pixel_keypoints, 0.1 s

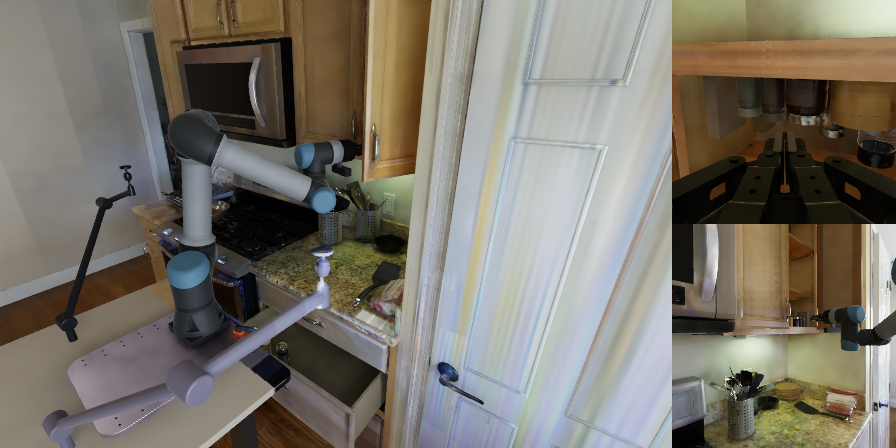R 140 -275 1204, 86 -21 47, -52 -34 79, 1. Camera 790, 0 -92 -40

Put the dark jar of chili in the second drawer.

R518391541550388526540384551
